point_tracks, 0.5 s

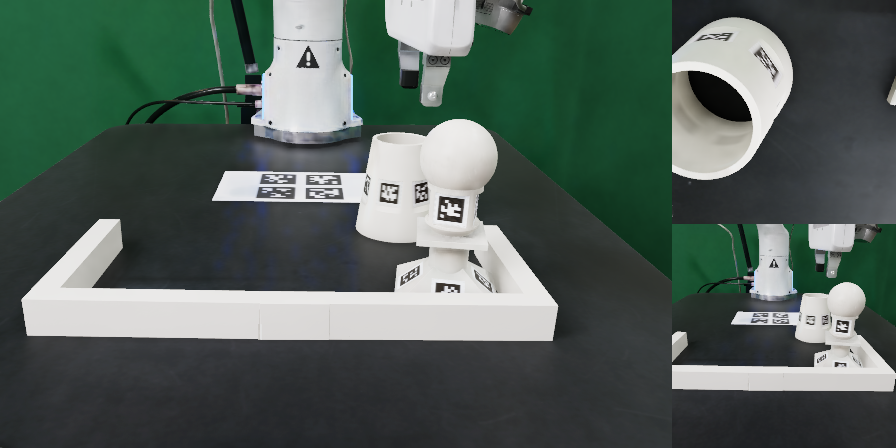R 78 -132 605, -3 94 35, 9 35 -93, 79. Camera 249, 3 -94 -35
0: (430.4, -56.8, 0.563)
1: (409.1, 75.7, 0.651)
2: (431.5, 91.7, 0.559)

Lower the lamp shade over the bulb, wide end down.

0: (418.0, -46.3, 0.596)
1: (395.3, 78.7, 0.683)
2: (425.3, 93.9, 0.591)
